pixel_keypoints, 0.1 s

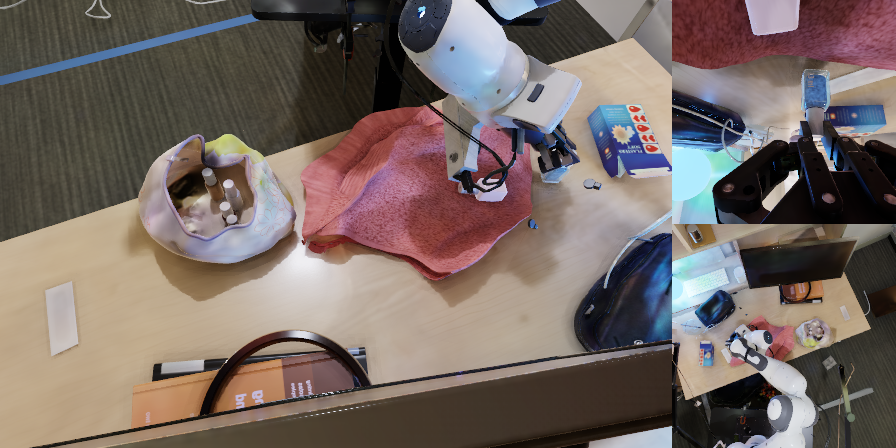R 341 -105 653, 74 32 60, 4 -90 43, 17. Camera 607, 1 -45 -89

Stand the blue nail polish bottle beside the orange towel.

R687348519727412519725396508
